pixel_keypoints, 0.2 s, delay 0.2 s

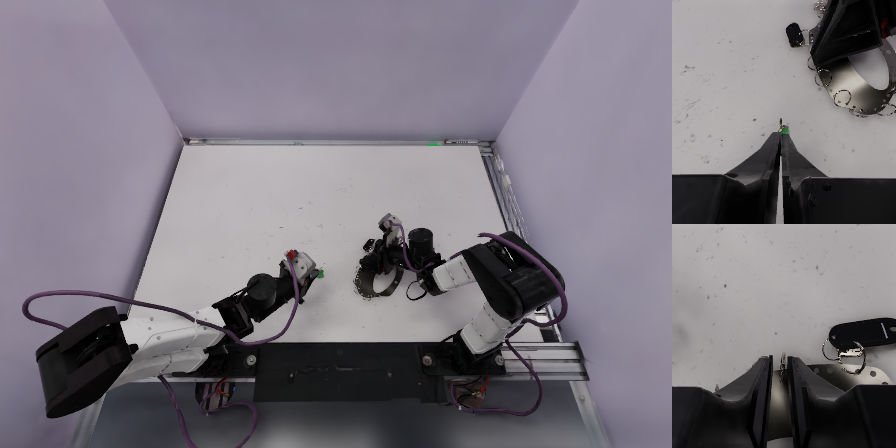R 85 101 903, -81 -17 56, 57 -42 71, 10. L -53 124 802, 69 -45 56, 70 62 -36, 4. Camera 854, 0 -52 -86

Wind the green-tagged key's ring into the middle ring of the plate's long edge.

R567566500527554503531548496 L443612500482574502478568498
